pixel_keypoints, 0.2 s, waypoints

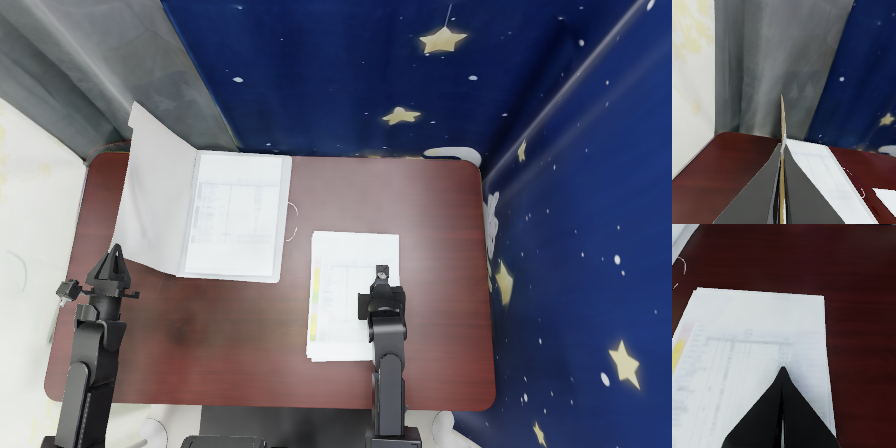R 95 138 1064, -4 -45 89, 100 -4 2, 0. L -430 49 894, 9 -97 21, 96 4 -26, 2. Camera 1078, 0 -27 -96

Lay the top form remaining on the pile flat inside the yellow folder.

R551662488540612490549611490 L269631500285538501277537499
